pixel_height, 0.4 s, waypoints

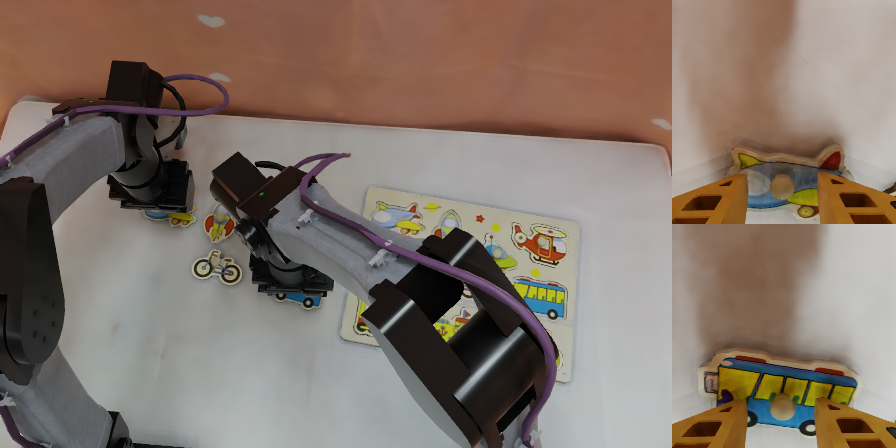R -52 794 230, 0 100 -1, 100 0 -6, 30. L -236 792 350, 0 99 11, 100 1 -7, 31. Camera 813, 0 93 37, 100 0 0

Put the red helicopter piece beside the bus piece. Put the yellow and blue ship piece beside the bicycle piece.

R310270064501499501501 L165190057499500501501
